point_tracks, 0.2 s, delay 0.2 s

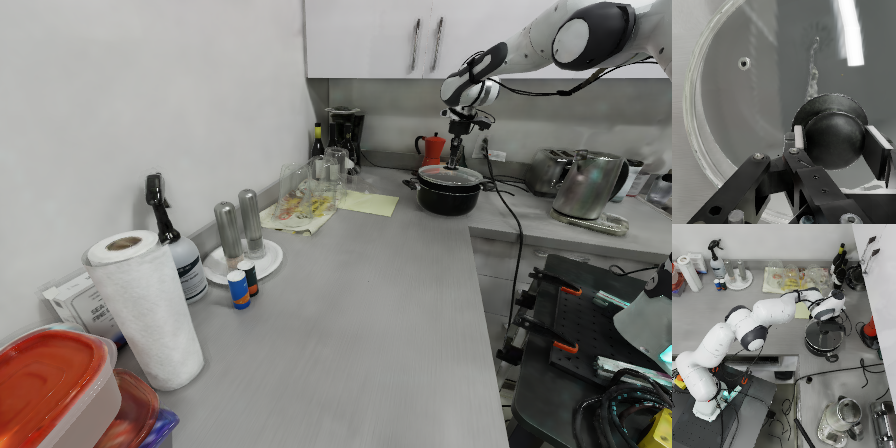R 463 -243 1090, 0 88 47, -41 43 -80, 45. Camera 494, 1 -88 -48
0: (458.2, 131.9, 1.034)
1: (452.4, 161.2, 1.116)
2: (451.2, 165.2, 1.064)

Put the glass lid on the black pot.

0: (458.3, 136.0, 1.041)
1: (452.1, 165.9, 1.109)
2: (451.6, 167.6, 1.089)
